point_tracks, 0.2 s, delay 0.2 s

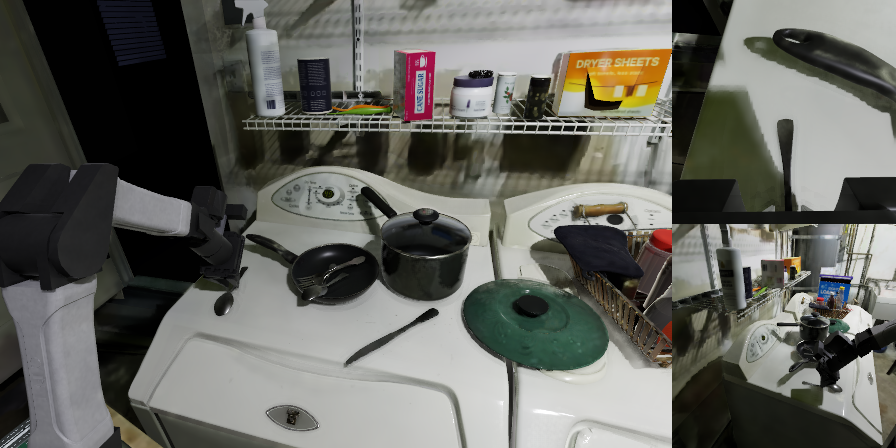R -237 136 820, 11 41 91, 99 3 -13, 22. Camera 542, -5 -86 -50
0: (208.7, 268.3, 0.711)
1: (222.6, 283.6, 0.823)
2: (240.3, 284.6, 0.817)

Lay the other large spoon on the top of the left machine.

0: (205.7, 267.6, 0.705)
1: (220.0, 282.8, 0.817)
2: (237.9, 283.7, 0.811)
